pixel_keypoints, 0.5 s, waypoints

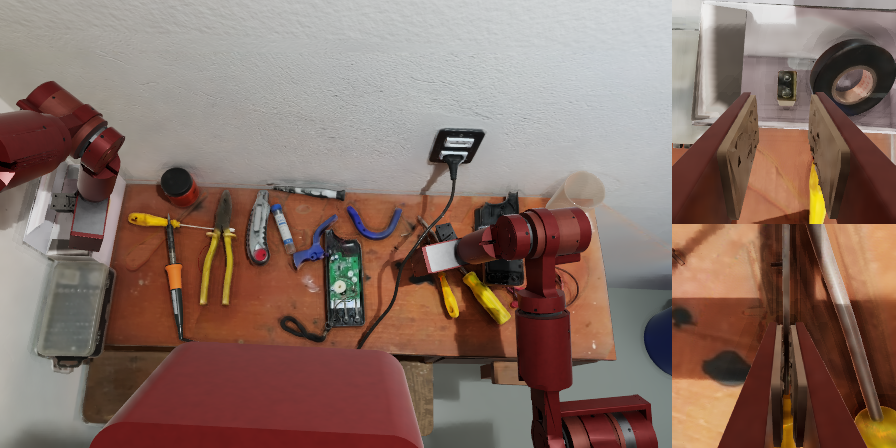R 183 64 915, -13 17 98, 96 -21 17, 2. L -415 -6 850, -47 30 83, -1 -94 33, 22. Camera 912, 0 -34 -94

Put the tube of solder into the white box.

R678547441635536449645533449 L299429446299466457315499463
